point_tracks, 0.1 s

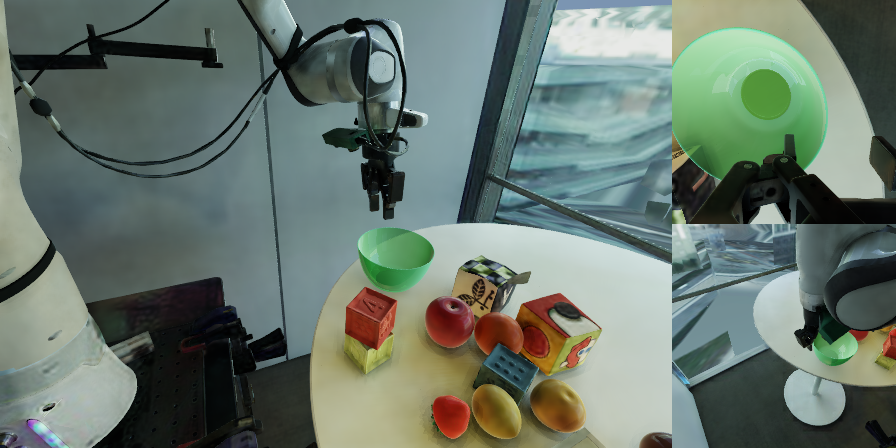R 96 -28 681, 4 94 34, -36 -30 88, 57. Camera 429, 2 -87 -48
0: (380.9, 154.2, 0.640)
1: (389.7, 215.9, 0.647)
2: (372.2, 206.4, 0.715)

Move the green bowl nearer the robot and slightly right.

0: (378.3, 166.9, 0.645)
1: (383.7, 225.9, 0.664)
2: (372.5, 218.9, 0.709)
